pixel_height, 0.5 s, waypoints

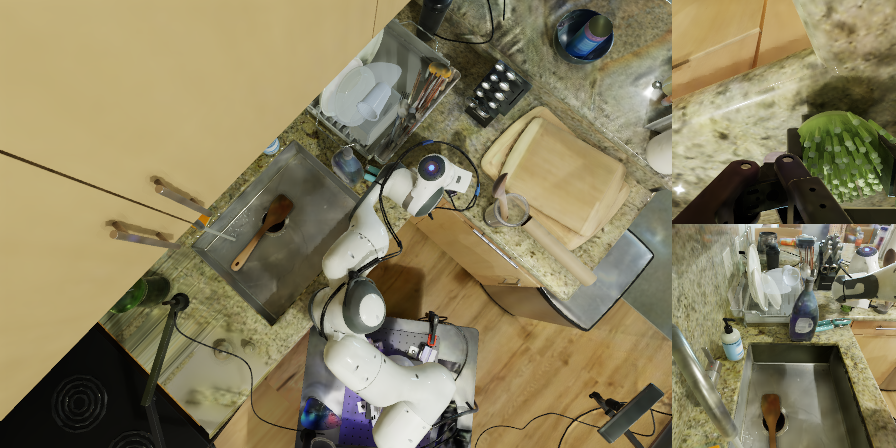R 367 1319 331, 37 92 15, -38 0 93, 47. Camera 1504, -1 99 13, 100 1 0

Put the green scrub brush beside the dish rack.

R447179178500500500460
